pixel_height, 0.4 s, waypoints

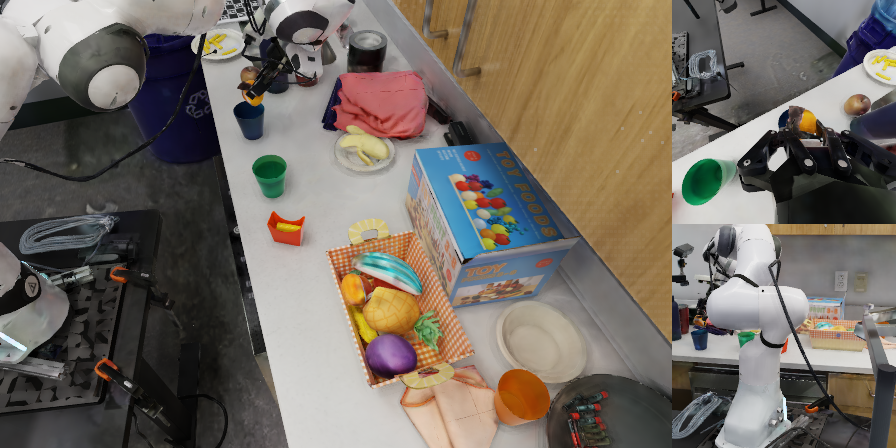R -201 658 947, -63 76 15, 22 0 97, 44. Camera 800, 0 78 62, 100 0 0

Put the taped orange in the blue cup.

R249098116500500500461
